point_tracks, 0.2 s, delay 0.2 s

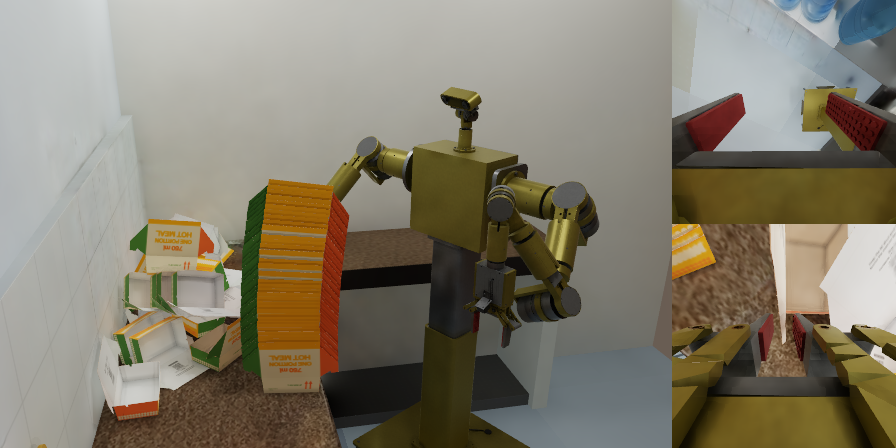R -236 285 1980, -37 92 12, -85 -39 36, 22. L 387 289 1557, 1 94 34, -64 -25 73, 83. Base. Head -15 30. Camera 1065, 0 -94 -34
0: (275.6, 279.1, 1.965)
1: (267.4, 316.1, 1.972)
2: (256.8, 310.3, 1.987)
10: (493.2, 296.1, 1.516)
11: (473.4, 331.3, 1.595)
12: (506.9, 347.2, 1.520)
base: (0.000, 0.000, 0.000)
head: (-0.265, 0.524)

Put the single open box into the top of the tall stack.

0: (275.8, 278.7, 1.964)
1: (264.8, 314.3, 1.975)
2: (259.7, 311.5, 1.982)
10: (493.2, 296.1, 1.516)
11: (473.4, 331.3, 1.595)
12: (507.0, 347.2, 1.520)
